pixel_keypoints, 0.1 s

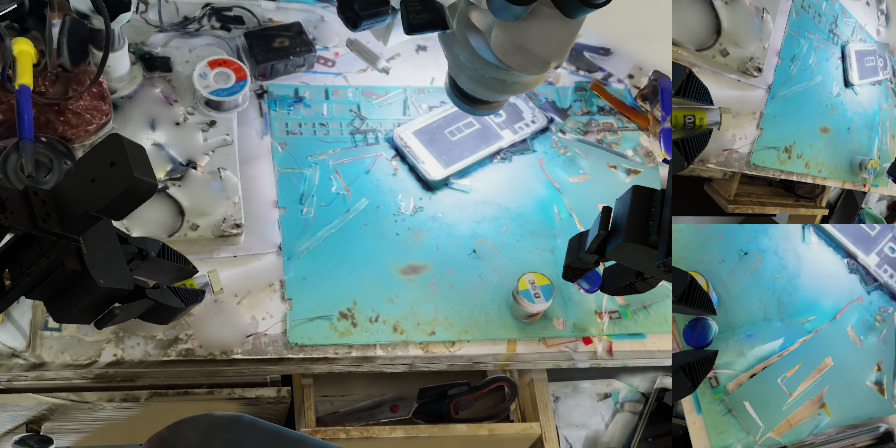R 241 47 975, -26 31 92, 93 32 15, 29. L -136 56 919, 57 20 80, 37 81 -46, 19. Camera 872, 14 -52 -84

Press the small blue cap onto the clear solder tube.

R816514484725562484744573481 L256550499369598498362570489
